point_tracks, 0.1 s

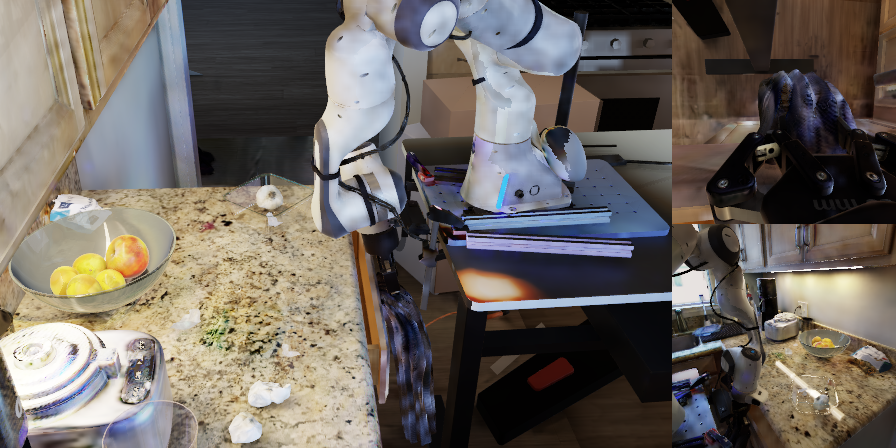R 128 148 1516, 26 86 43, 6 44 -90, 56. Camera 796, 0 -86 -51
0: (382.0, 245.1, 1.464)
1: (392.6, 282.9, 1.551)
2: (397.2, 301.2, 1.482)

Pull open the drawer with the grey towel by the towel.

0: (384.1, 241.2, 1.457)
1: (400.6, 281.9, 1.527)
2: (403.0, 290.8, 1.494)
